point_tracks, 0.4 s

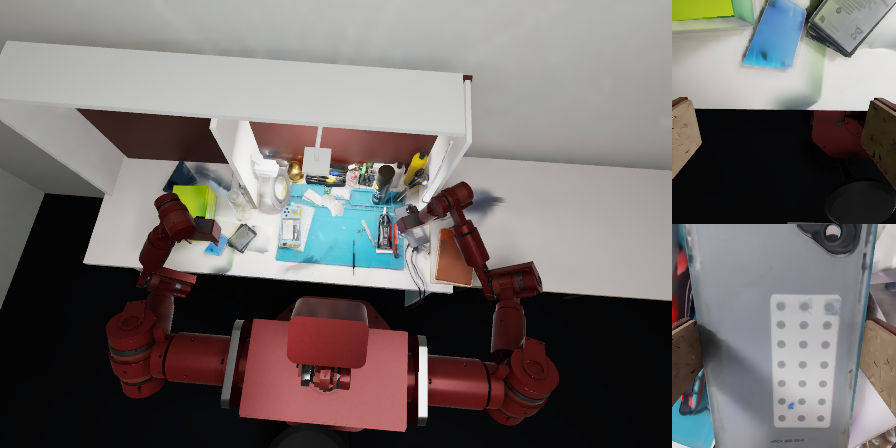R 268 5 1270, -6 20 98, 94 -32 12, 71. L -414 52 1134, -4 36 93, 100 8 1, 74. Camera 1263, 1 -33 -94
0: (422.3, 218.1, 1.152)
1: (400.5, 229.5, 1.264)
2: (424.2, 221.3, 1.275)
10: (190.6, 227.0, 1.022)
11: (218.6, 241.9, 1.134)
12: (188.5, 239.4, 1.134)

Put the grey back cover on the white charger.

0: (422.2, 218.3, 1.154)
1: (401.9, 229.1, 1.267)
2: (422.6, 221.9, 1.276)
10: (190.6, 227.0, 1.023)
11: (218.6, 241.9, 1.135)
12: (188.6, 239.4, 1.134)
